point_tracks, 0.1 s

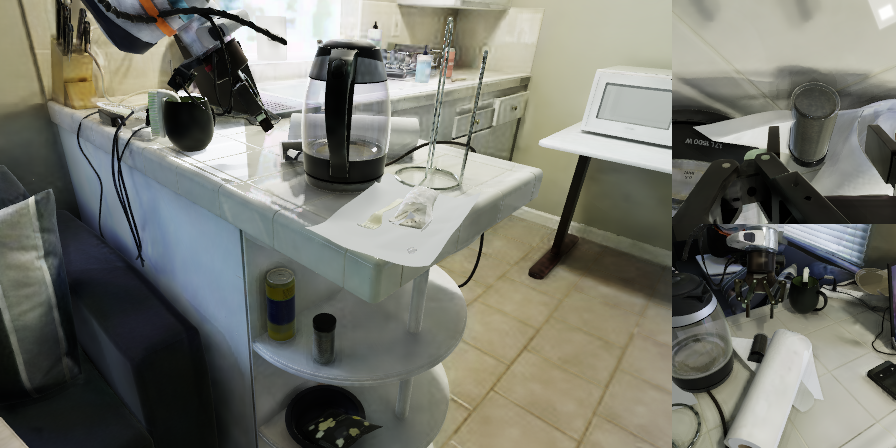R -140 -204 859, 49 73 48, -21 -44 88, 61. Camera 281, 3 -90 -44
0: (230.9, 69.8, 0.802)
1: (268.4, 127.8, 0.824)
2: (265.9, 118.8, 0.894)

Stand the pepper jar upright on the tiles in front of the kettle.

0: (241.5, 85.5, 0.819)
1: (277.9, 142.0, 0.842)
2: (274.7, 132.1, 0.912)
